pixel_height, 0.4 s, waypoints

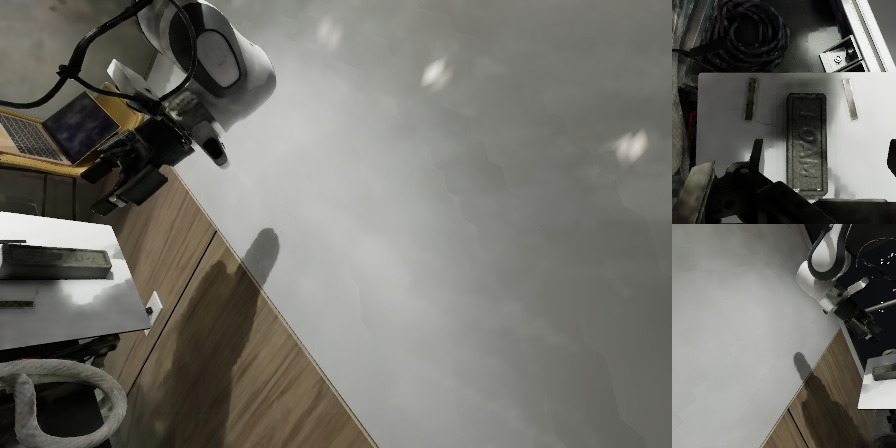R -279 261 410, -30 89 -34, -76 -1 64, 89. Camera 464, 15 22 96, 84 -54 0

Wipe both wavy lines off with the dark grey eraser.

R090194204500500499499
